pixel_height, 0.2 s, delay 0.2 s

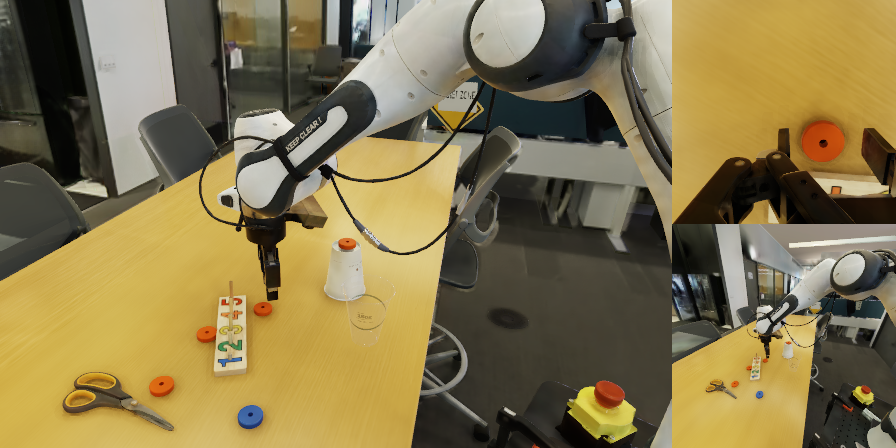R -115 504 770, 4 100 2, 26 1 -96, 55. Camera 555, 1 43 90, 100 -3 0

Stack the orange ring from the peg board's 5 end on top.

R262293043498503504501
